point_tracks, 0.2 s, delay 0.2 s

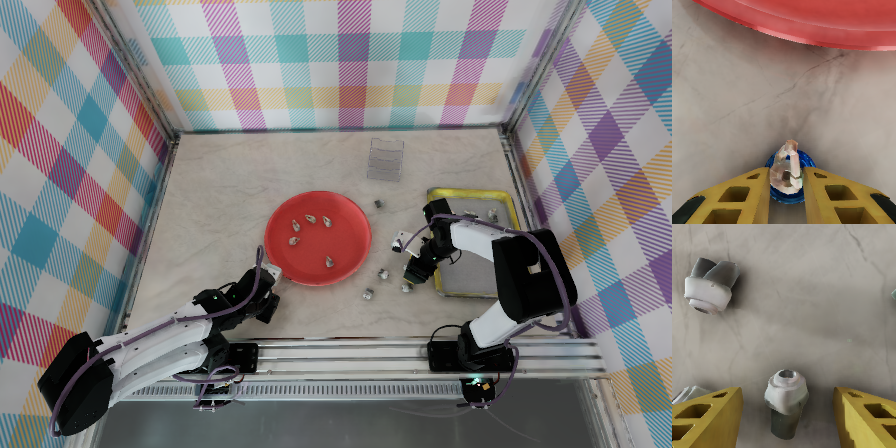R 204 119 1000, -35 46 81, 37 -73 57, 47. L -177 195 964, 22 5 97, 91 35 -22, 17. Camera 946, -2 -50 -86
0: (436.3, 250.2, 0.902)
1: (407.7, 278.0, 0.980)
2: (414.0, 258.2, 1.019)
10: (247.8, 305.6, 0.847)
11: (274.7, 301.0, 0.960)
12: (262.4, 295.4, 0.968)

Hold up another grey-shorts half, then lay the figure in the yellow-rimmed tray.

0: (436.3, 250.2, 0.902)
1: (409.7, 271.7, 0.992)
2: (412.1, 264.2, 1.007)
10: (248.0, 305.6, 0.847)
11: (272.2, 299.8, 0.961)
12: (265.5, 296.8, 0.966)
